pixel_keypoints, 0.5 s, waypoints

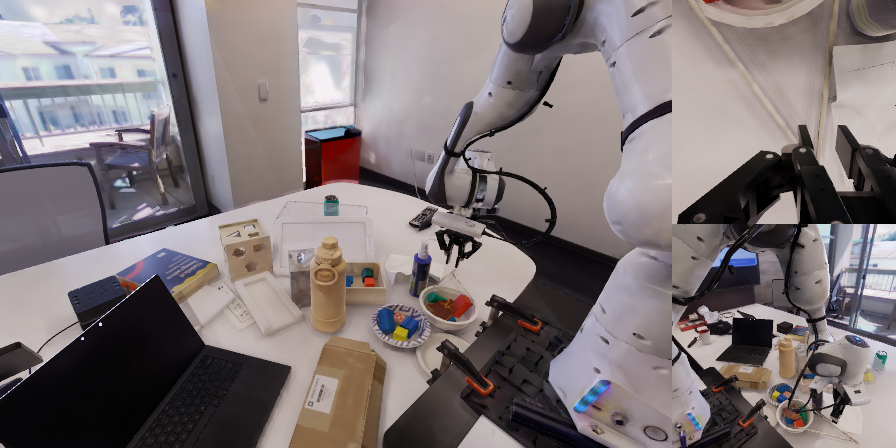R 360 116 1008, -5 90 43, -79 -30 53, 24. Camera 667, 1 -88 -48

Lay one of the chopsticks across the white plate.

R620528531616580535605572529
